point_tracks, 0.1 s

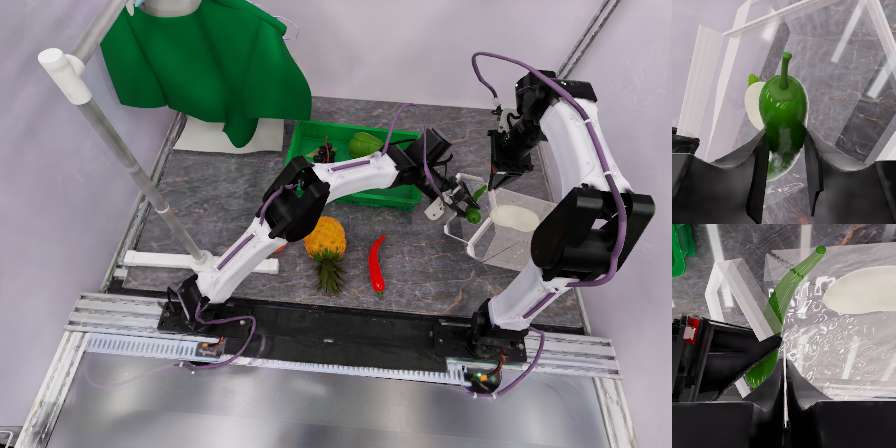R 347 -91 798, -6 32 95, 100 9 3, 1. L 315 -31 839, 78 63 3, -57 68 46, 25. Camera 837, 2 -49 -87
0: (521.9, 156.3, 0.685)
1: (487.6, 182.8, 0.798)
2: (497.0, 183.7, 0.798)
10: (431.3, 178.2, 0.835)
11: (463.6, 217.5, 0.850)
12: (478.1, 203.9, 0.829)

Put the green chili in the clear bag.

0: (521.5, 156.2, 0.684)
1: (486.8, 182.6, 0.797)
2: (495.6, 183.5, 0.798)
10: (433.8, 180.0, 0.834)
11: (469.7, 215.7, 0.843)
12: (476.2, 209.8, 0.834)
